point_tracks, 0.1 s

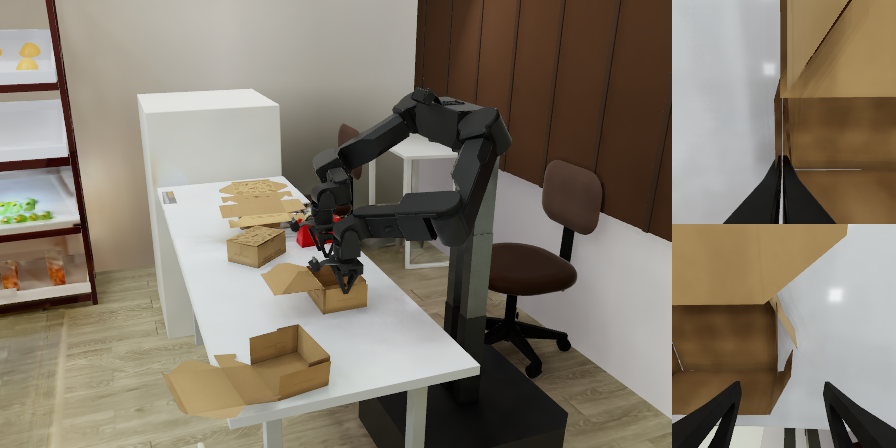R -37 80 1859, 0 95 30, -33 -28 90, 65. L 27 182 1720, -1 94 34, -35 -32 88, 1. Camera 827, 0 -94 -34
0: (323.4, 212.1, 1.823)
1: (328.2, 255.2, 1.821)
2: (319.3, 246.2, 1.897)
10: (346.1, 249.7, 1.679)
11: (344.2, 288.1, 1.729)
12: (347.0, 291.4, 1.711)

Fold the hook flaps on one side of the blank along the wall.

0: (325.6, 212.5, 1.819)
1: (331.0, 255.7, 1.815)
2: (321.5, 246.9, 1.892)
10: (346.6, 250.3, 1.680)
11: (345.0, 288.8, 1.730)
12: (347.6, 291.8, 1.712)
